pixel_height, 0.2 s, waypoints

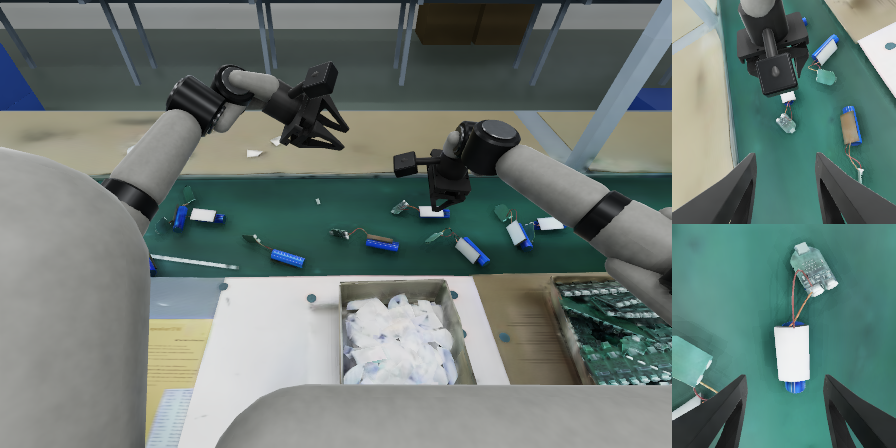R 213 465 532, -7 98 19, 7 -18 98, 48. L 7 308 516, 83 56 3, -23 38 -90, 36. Base. Camera 529, 0 71 70, 100 0 0

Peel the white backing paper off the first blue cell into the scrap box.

R434200053501498499502 L340137221500500500501 B500500500
